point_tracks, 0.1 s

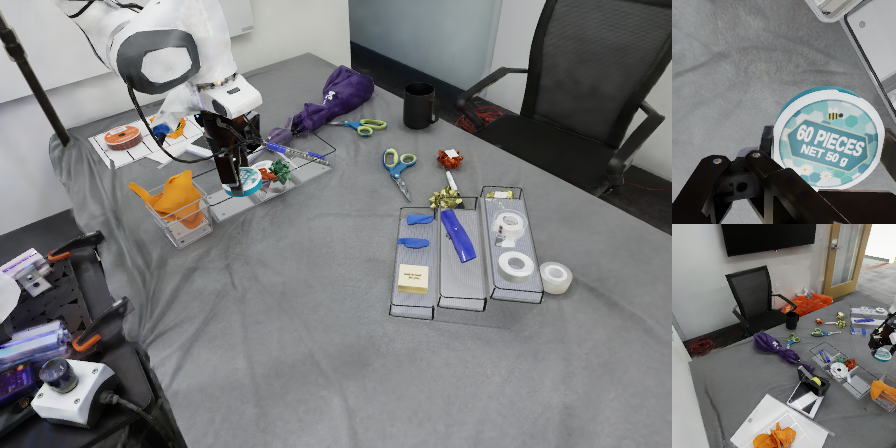R -184 -86 846, 8 73 68, 0 -68 73, 76. Camera 632, -6 -73 -68
0: (225.6, 125.3, 0.765)
1: (237.0, 195.5, 0.811)
2: (244.9, 165.7, 0.881)

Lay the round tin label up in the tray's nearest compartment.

0: (209.3, 107.2, 0.781)
1: (222.2, 171.0, 0.842)
2: (227.6, 154.7, 0.883)
